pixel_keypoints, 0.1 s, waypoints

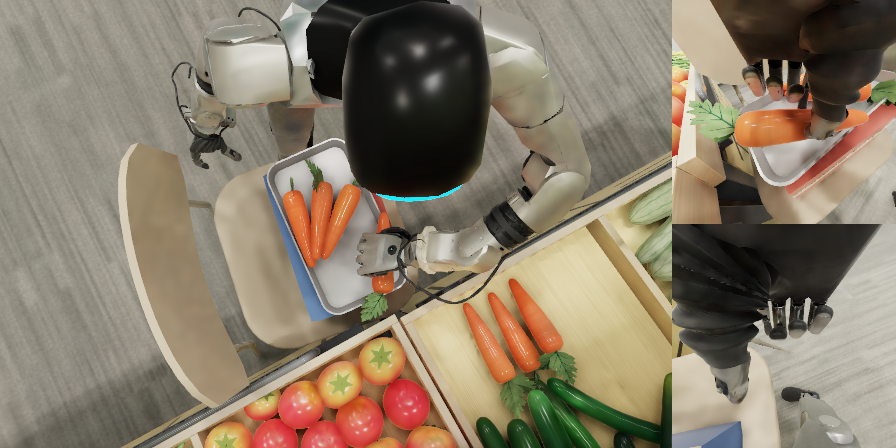R -230 -138 1037, 57 33 75, 82 -16 -56, 72, tips -17 -65 142, -16 -158 135, 5 -90 98, 16 -93 90, 31 -98 80. L 86 50 901, 16 15 98, -99 2 16, 28, tips -13 89 136, -16 130 133, -3 95 93, 11 100 86, 25 101 78. Camera 1159, 0 -11 -99

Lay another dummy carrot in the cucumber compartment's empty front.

R342359500 L561550424558582425579578426t499499500i500500500m500500500
